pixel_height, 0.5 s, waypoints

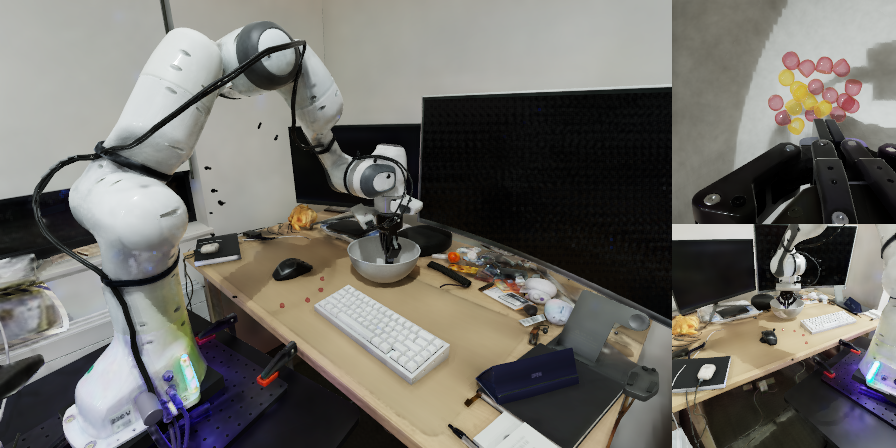R 141 462 918, 0 100 0, -17 0 99, 5. Camera 503, -1 34 94, 100 4 0

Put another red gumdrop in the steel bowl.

R389263042500500500526
